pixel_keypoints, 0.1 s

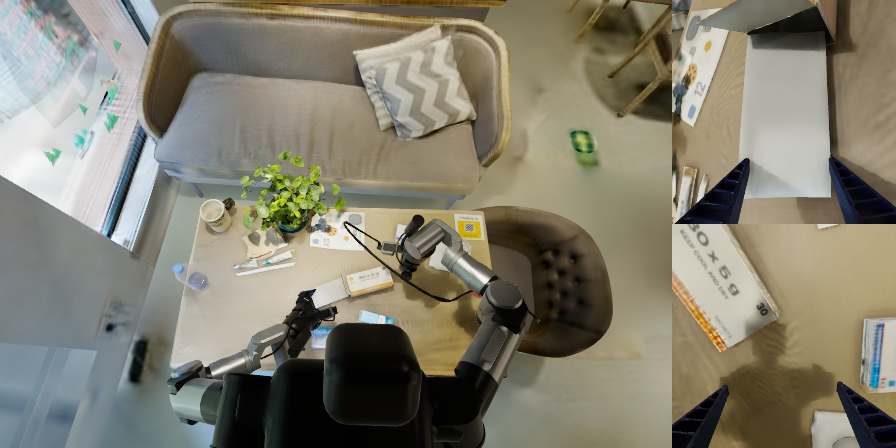R 244 141 1291, -14 35 93, 25 -89 38, 94. L -66 274 1314, 38 -32 87, 32 93 19, 68. Camera 1355, 0 -38 -92

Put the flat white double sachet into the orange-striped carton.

R579545500564583499570535502 L465628507485619503480591506
